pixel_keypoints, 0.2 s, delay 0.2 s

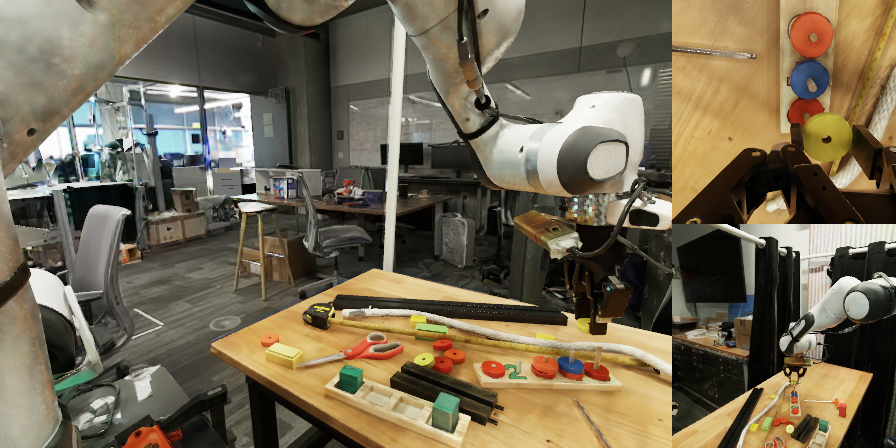R 405 155 587, 8 97 25, 10 -25 96, 36. Camera 387, -2 -98 -20

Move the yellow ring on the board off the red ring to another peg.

R697549482702657527696645468
